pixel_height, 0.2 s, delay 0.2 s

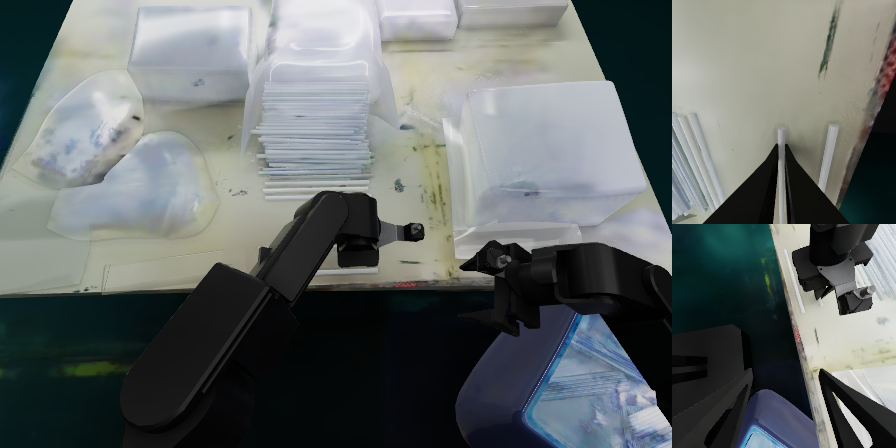R 207 567 158, -63 77 11, 17 0 99, 74. L 49 657 270, 6 98 19, 3 19 -98, 6. Camera 1280, 1 90 43, 100 -2 0

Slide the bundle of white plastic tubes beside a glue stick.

R468292714500500500501 L357246624500501500494
